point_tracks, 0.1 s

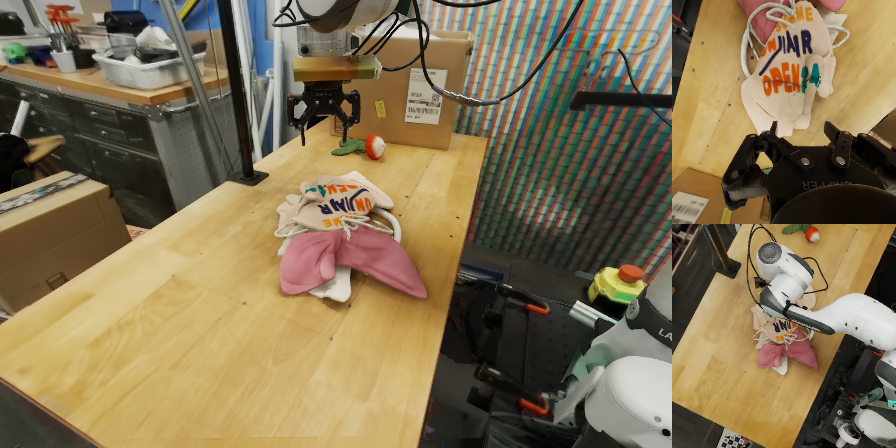R -26 -173 705, -2 82 57, -100 3 -8, 77. Camera 406, 2 -82 -57
0: (323.3, 82.2, 0.636)
1: (346.4, 142.1, 0.709)
2: (300.6, 142.8, 0.701)

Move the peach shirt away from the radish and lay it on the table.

0: (321.2, 83.0, 0.626)
1: (344.5, 144.1, 0.697)
2: (297.9, 144.1, 0.691)
